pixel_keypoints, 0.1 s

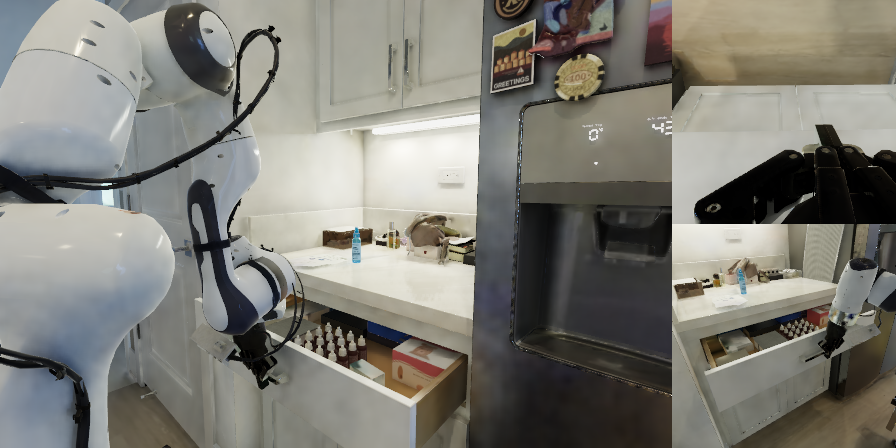R -165 357 798, 15 94 30, -72 -10 69, 0. Camera 278, 0 -99 -12

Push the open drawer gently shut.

R443653572461714573454709577
